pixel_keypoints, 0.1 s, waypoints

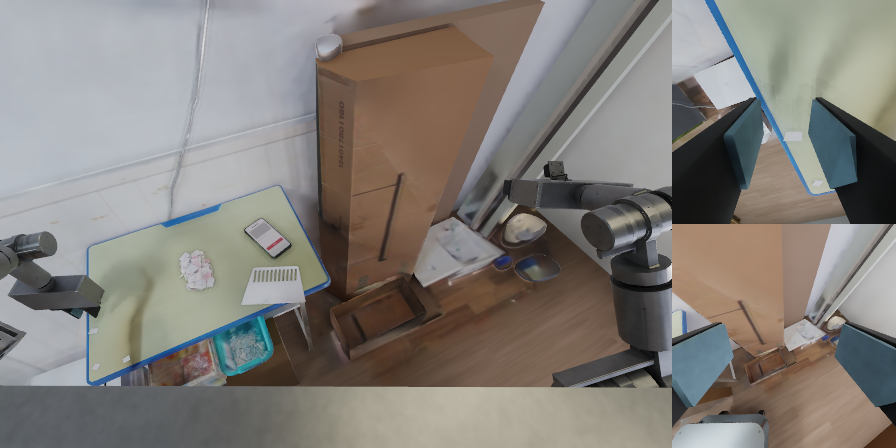R 402 -74 663, 1 -20 98, 100 2 0, 82. L -661 231 848, -1 62 79, 100 -5 5, 34. Base. Camera 851, 0 -62 -79

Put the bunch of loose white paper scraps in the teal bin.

R734456500668447501717448500 L225623494264652493246653494 B500500500
